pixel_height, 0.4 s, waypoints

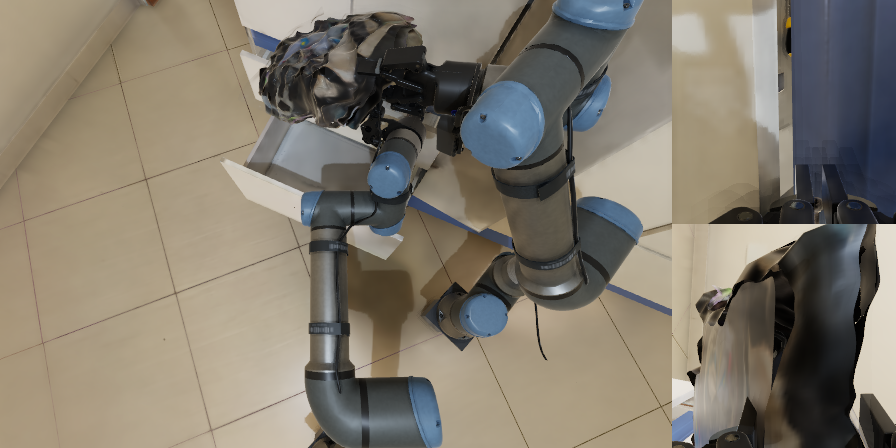R 51 478 370, -92 25 31, -26 -97 0, 52. L 204 748 487, 35 51 79, 21 -86 46, 8. Camera 1269, 0 97 26, 100 0 0

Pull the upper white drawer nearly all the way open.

R368080791500501501462 L415120522500500499492
